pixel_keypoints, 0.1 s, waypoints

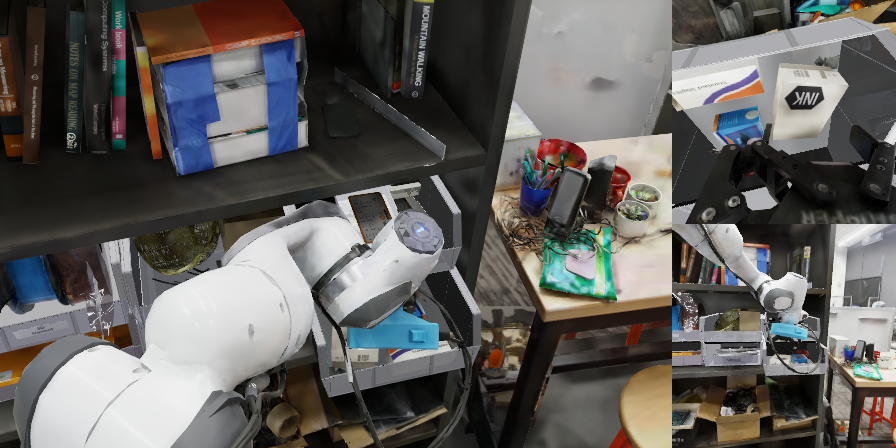R 39 162 1179, -20 45 87, -98 -6 -19, 88. Camera 1013, 0 -74 -67

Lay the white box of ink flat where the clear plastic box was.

R539610526548649524489640523
